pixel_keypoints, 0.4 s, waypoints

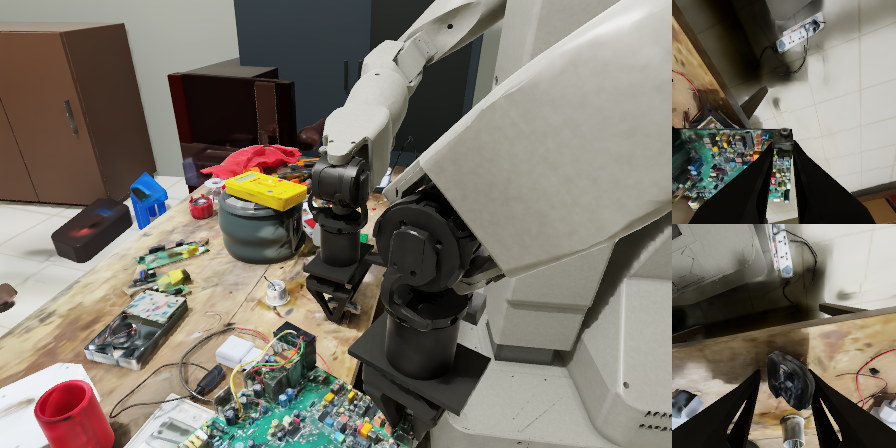R 7 125 664, 1 87 48, -45 44 -78, 54. L 70 189 405, 0 88 48, 80 29 -53, 22. Camera 451, 0 -87 -49

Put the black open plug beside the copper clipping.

R501512494512591498488634492 L585653500582804515564787486
